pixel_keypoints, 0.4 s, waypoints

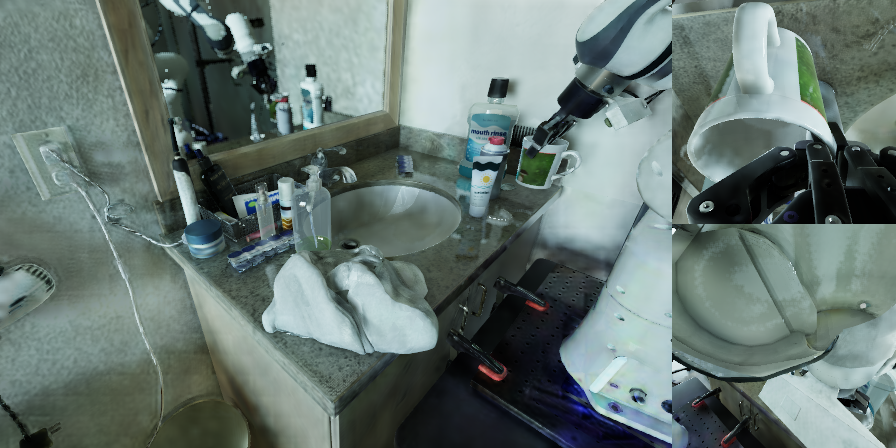R 455 -168 786, -25 60 76, -80 31 -51, 9. Camera 396, -2 -87 -50

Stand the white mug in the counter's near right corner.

R737326516700389514695392521
